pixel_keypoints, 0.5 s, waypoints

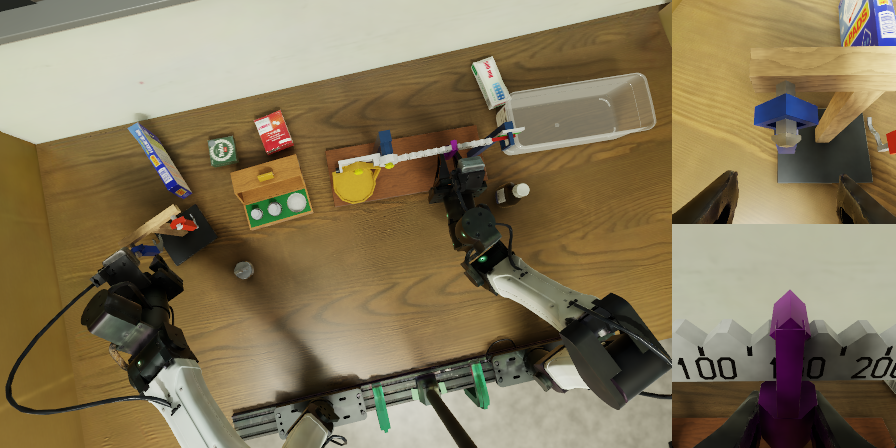R 228 -141 785, -13 -96 25, 99 -14 -1, 24. L -370 85 758, -41 -52 75, 82 -57 6, 45. Camera 935, -1 -9 -100

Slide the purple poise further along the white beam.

R640479482619396477629393478 L317626500329549500299580500
